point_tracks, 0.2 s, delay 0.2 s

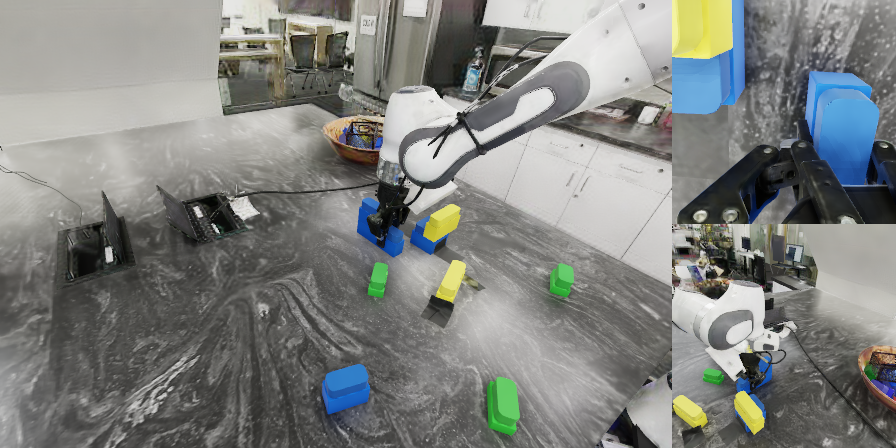R 121 37 779, -4 81 58, -73 37 -57, 32. Camera 497, 4 -81 -58
0: (393.4, 196.5, 0.710)
1: (392.9, 235.3, 0.794)
2: (379.0, 243.8, 0.764)

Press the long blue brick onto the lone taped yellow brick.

0: (396.4, 178.0, 0.683)
1: (391.3, 222.5, 0.759)
2: (386.6, 226.2, 0.746)
